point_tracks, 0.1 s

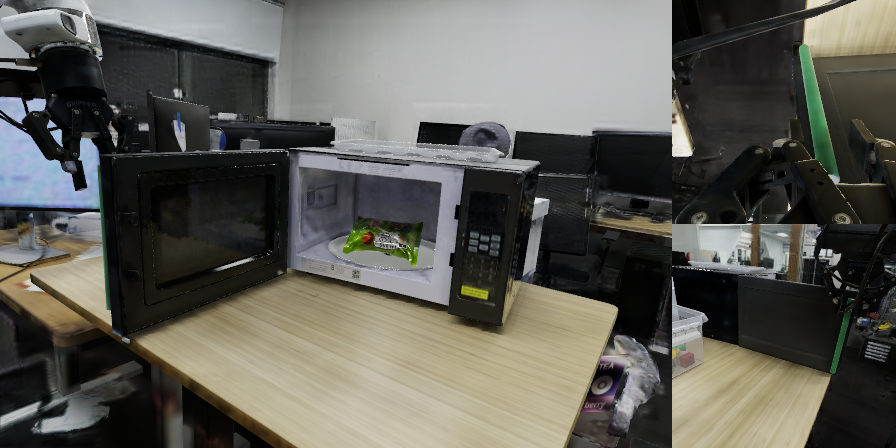R -326 -59 602, 22 97 3, 59 -16 79, 40. Camera 311, 5 -97 -23
0: (76.4, 94.0, 0.599)
1: (73.9, 182.3, 0.579)
2: (118.7, 178.9, 0.626)

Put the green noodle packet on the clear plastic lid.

0: (76.6, 91.3, 0.600)
1: (73.9, 179.4, 0.579)
2: (118.8, 176.3, 0.626)
